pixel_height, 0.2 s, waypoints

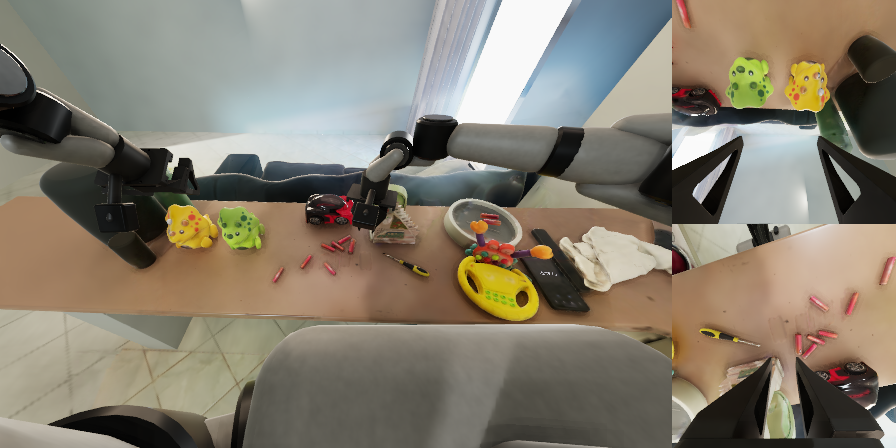R 74 373 344, -5 99 -15, -96 -1 29, 28. L -327 263 342, -2 89 46, -100 -1 -3, 90. Base. Camera 491, 0 73 69, 100 0 0

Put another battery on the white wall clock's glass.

R359228101499496500502 L172190227500500500501 B500500500
